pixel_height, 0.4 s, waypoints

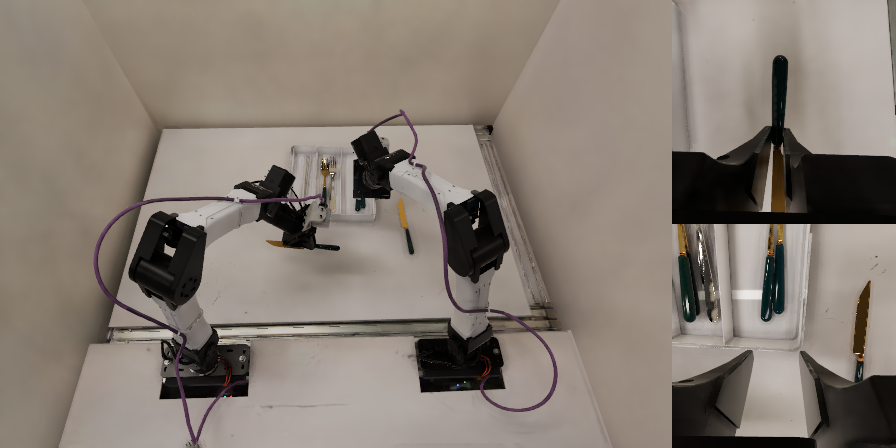R 98 839 606, -5 85 53, 100 4 2, 44. L -54 855 458, 73 68 -10, -9 -6 -99, 10. Camera 954, 1 86 52, 100 -1 0

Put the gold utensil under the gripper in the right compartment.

R392206106498497500501 L324217114505452493490
